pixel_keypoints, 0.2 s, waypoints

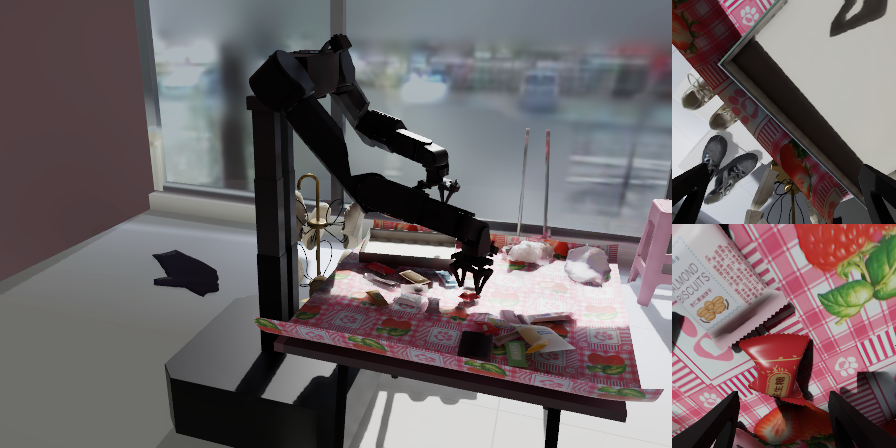R 371 177 1653, 0 94 34, 63 27 -73, 58. L 332 -61 2020, 0 94 35, -81 21 -55, 99. Base. Camera 778, 0 -94 -34

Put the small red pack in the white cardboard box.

R632544509620596507639609511 L598423500585478502608469498 B500500500
